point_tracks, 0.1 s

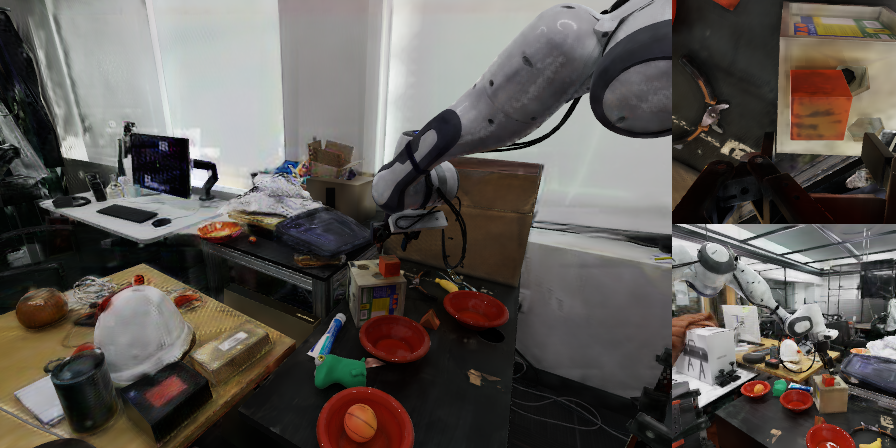R 157 72 918, -5 79 61, -98 8 -18, 68. Camera 604, 1 -94 -35
0: (398.9, 215.1, 0.845)
1: (406.3, 248.1, 0.926)
2: (376.9, 251.0, 0.910)

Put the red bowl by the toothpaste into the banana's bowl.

0: (411.4, 215.2, 0.811)
1: (420.4, 247.5, 0.892)
2: (393.8, 253.7, 0.878)
